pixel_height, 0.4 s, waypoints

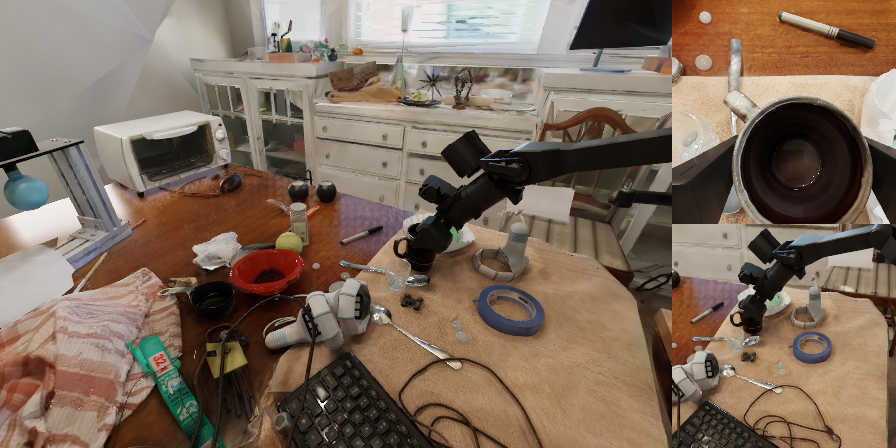R 181 367 555, -51 79 34, 56 1 83, 68. Camera 453, 0 52 85, 100 1 0

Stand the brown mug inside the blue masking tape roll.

R424220124501500501459
